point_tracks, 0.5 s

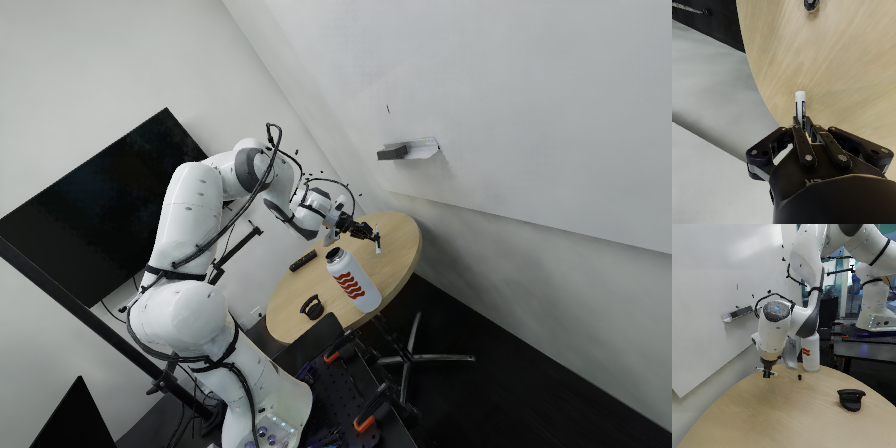R 151 56 1238, 88 44 16, -30 27 91, 16. Camera 654, -54 -76 -36
0: (348.0, 224.8, 1.219)
1: (377.6, 237.5, 1.222)
2: (373.7, 239.7, 1.255)

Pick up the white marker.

0: (345.3, 227.8, 1.248)
1: (376.0, 234.1, 1.247)
2: (375.0, 233.8, 1.267)
